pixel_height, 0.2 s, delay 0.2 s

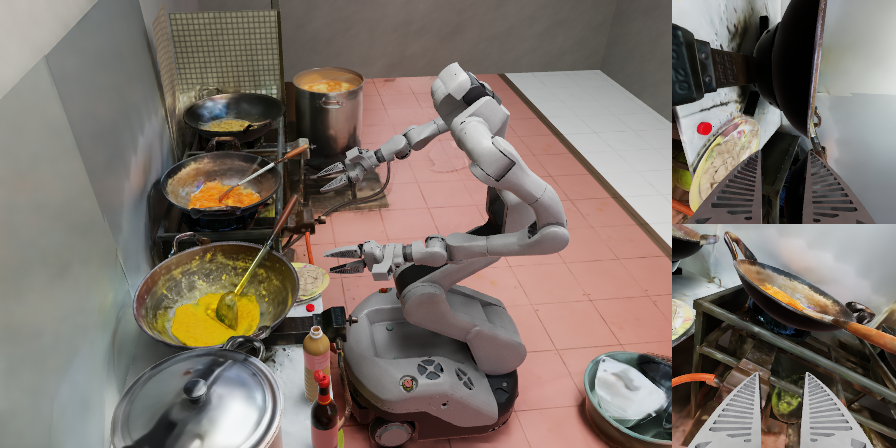R -54 1180 2013, -89 46 -2, -23 -41 88, 57. L -15 1168 1492, -95 26 17, -27 -96 -3, 57. Camera 1382, 0 56 83, 100 0 0

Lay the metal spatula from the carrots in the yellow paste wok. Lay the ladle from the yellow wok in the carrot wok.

R317174231536494495501 L319251239511500497502
